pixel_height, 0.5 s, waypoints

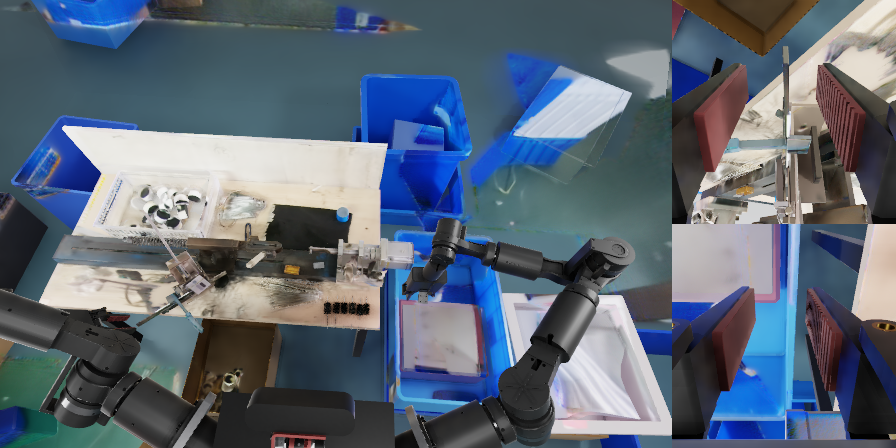R 273 1186 468, 0 99 11, -100 0 6, 32. L -632 1202 377, 42 85 31, -59 0 81, 42. Camera 1320, 1 85 53, 100 -2 0

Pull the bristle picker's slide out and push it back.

R414296134500500500500 L134323099500500500486
